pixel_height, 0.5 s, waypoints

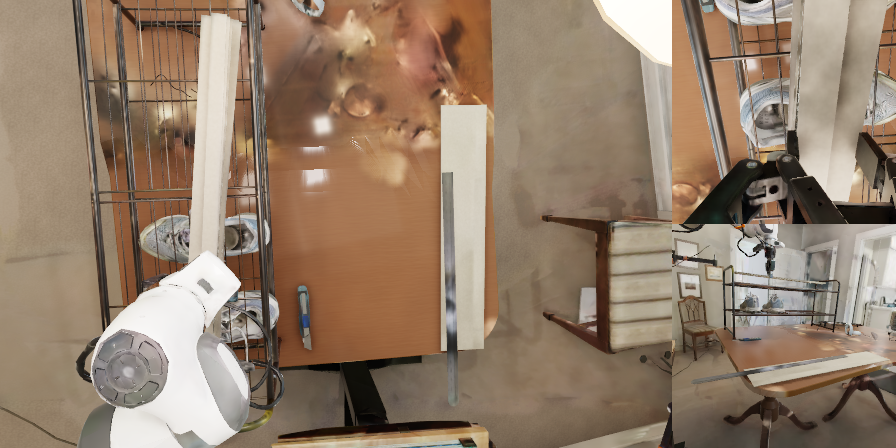R -156 742 -154, -2 100 4, -100 -2 6, 47. Camera 1122, 9 99 -9, 100 -9 0

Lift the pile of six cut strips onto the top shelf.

R198275373501501497460
